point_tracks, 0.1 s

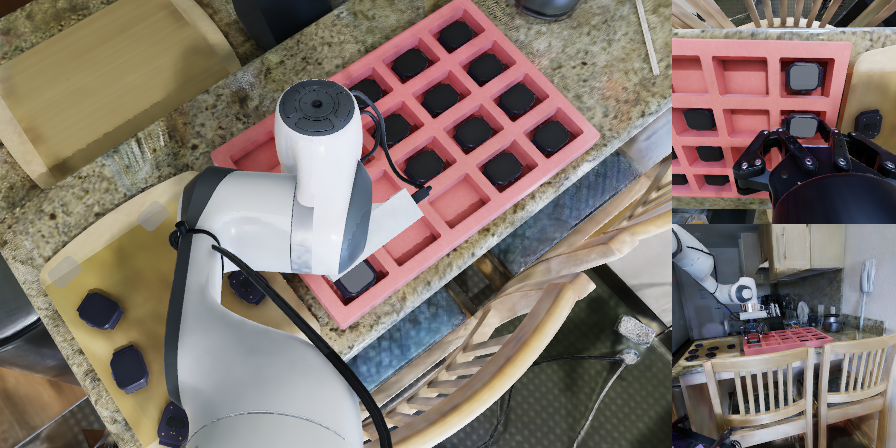R -17 13 855, 0 36 93, -80 56 -21, 61. Camera 848, 0 -35 -94
0: (322.6, 200.4, 0.743)
1: (346.5, 217.5, 0.864)
2: (301.5, 248.6, 0.847)

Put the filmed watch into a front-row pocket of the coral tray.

0: (322.7, 201.0, 0.745)
1: (343.7, 220.1, 0.864)
2: (304.5, 247.1, 0.849)
